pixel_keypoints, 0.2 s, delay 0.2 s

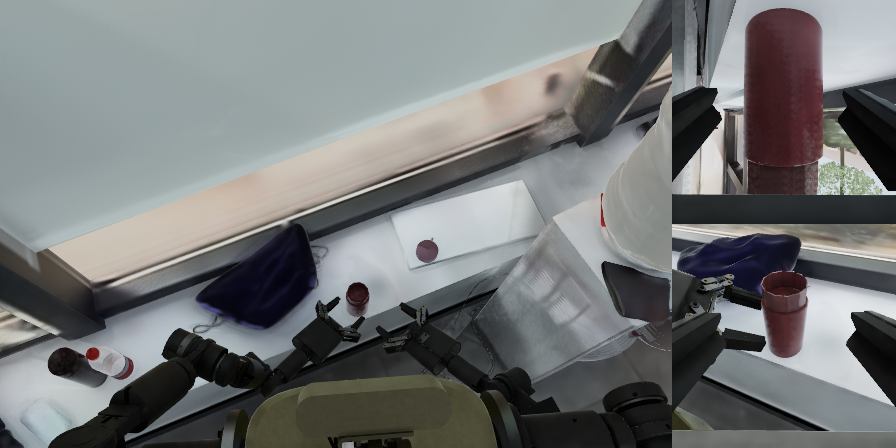R 141 245 1375, -61 -36 71, 72 -63 29, 76. L 42 243 1494, 59 -44 68, -76 -58 29, 76. Camera 1518, -2 -43 -90

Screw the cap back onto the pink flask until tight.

R586674500540659499567619501 L492658507504606508531639506
